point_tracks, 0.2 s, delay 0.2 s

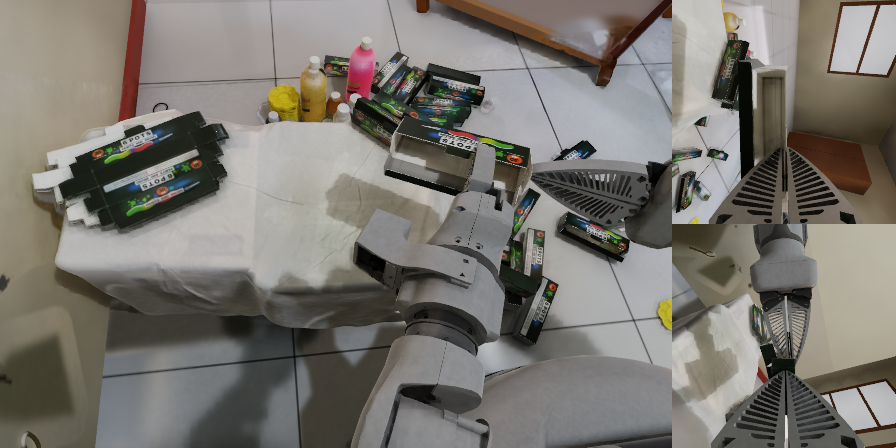R 244 -60 478, -92 -31 23, 6 -70 -71, 0. L 176 -81 480, 37 -70 61, 2 -65 -76, 3. Camera 908, 6 -43 -90
0: (652.3, 204.2, 0.451)
1: (537.7, 180.4, 0.486)
2: (544.8, 167.2, 0.471)
10: (465.8, 227.1, 0.407)
11: (485.8, 148.6, 0.472)
12: (480.1, 163.3, 0.489)

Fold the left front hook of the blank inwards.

0: (647.8, 203.7, 0.454)
1: (533.9, 180.5, 0.489)
2: (540.7, 167.4, 0.475)
10: (465.7, 227.2, 0.408)
11: (485.5, 149.5, 0.473)
12: (480.4, 162.5, 0.488)
